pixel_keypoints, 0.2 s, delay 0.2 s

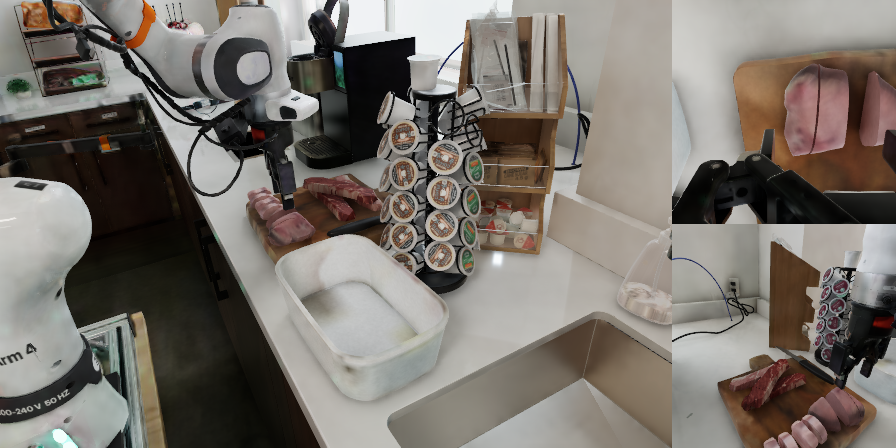R -103 -48 880, 8 86 50, -34 -45 83, 78. Camera 512, -8 -86 -50

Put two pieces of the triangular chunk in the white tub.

R445402517459503514447469519
